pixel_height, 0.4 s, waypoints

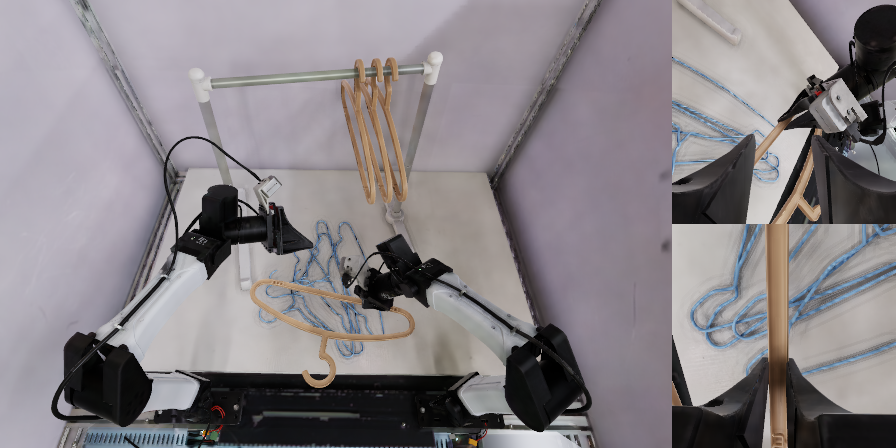R 84 836 344, -63 77 11, 20 3 98, 12. L -63 671 421, 92 26 30, 40 -63 -66, 41. Camera 958, 1 82 57, 100 -1 0

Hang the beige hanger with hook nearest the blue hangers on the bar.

R363305140502481507488 L287260254520534530501
